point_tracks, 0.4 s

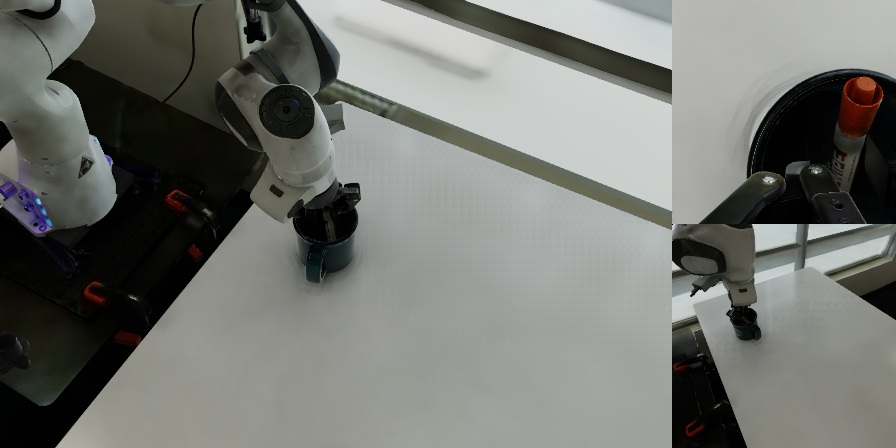R -20 -14 1403, 11 34 93, 99 -11 -8, 27. Camera 1214, 0 -59 -81
0: (313.6, 187.0, 1.291)
1: (309.2, 216.7, 1.405)
2: (338.0, 213.5, 1.401)

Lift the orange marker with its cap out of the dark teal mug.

0: (319.8, 194.0, 1.310)
1: (314.8, 222.0, 1.425)
2: (343.6, 218.1, 1.421)
